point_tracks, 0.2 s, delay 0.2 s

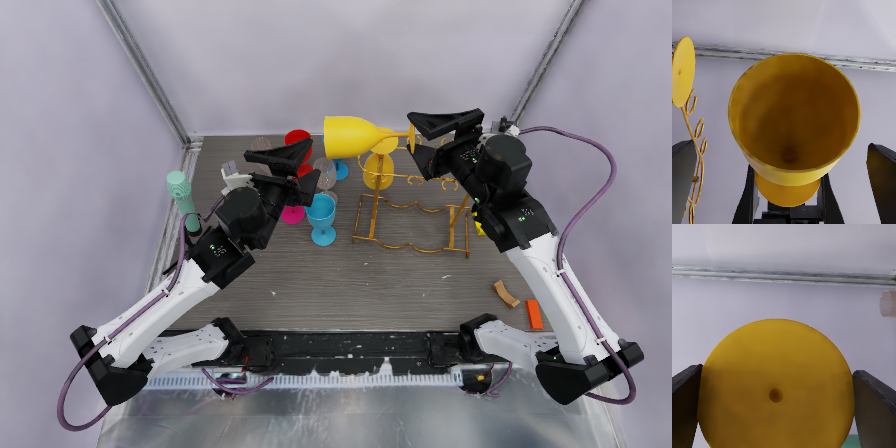R 153 -175 678, -39 -76 52, 15 50 85, 75. L -54 -125 687, 31 -84 44, -14 -50 -85, 86. Camera 973, -3 -49 -87
0: (451.2, 176.2, 0.616)
1: (417.3, 113.8, 0.638)
2: (415.2, 149.6, 0.719)
10: (285.0, 210.6, 0.634)
11: (302.4, 140.4, 0.642)
12: (313.6, 176.6, 0.733)

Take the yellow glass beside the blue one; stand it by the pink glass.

0: (450.7, 176.0, 0.617)
1: (416.7, 116.7, 0.645)
2: (415.0, 147.4, 0.714)
10: (292.6, 209.7, 0.631)
11: (307.3, 138.7, 0.640)
12: (317.2, 175.3, 0.732)
